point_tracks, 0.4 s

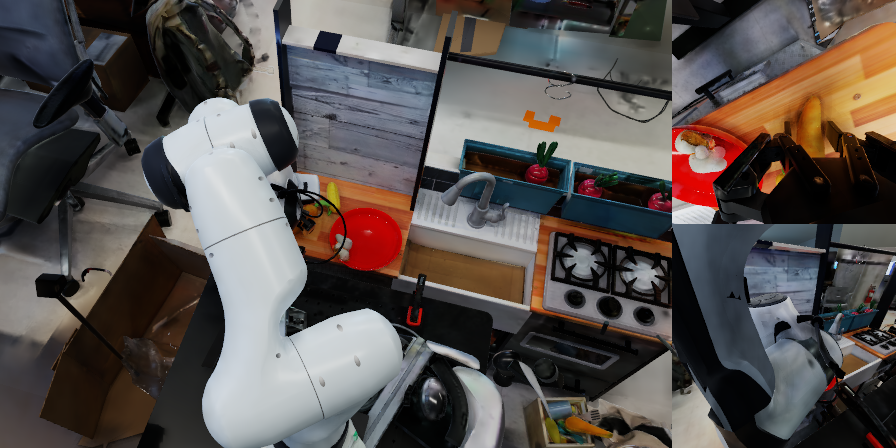R -95 2 1461, 15 39 91, -74 -56 37, 49. Camera 1265, 0 -52 -85
0: (288.2, 205.2, 1.352)
1: (308.5, 232.5, 1.448)
2: (289.3, 217.4, 1.473)

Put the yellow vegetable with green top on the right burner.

0: (287.3, 206.3, 1.352)
1: (307.3, 232.9, 1.449)
2: (288.2, 217.6, 1.474)
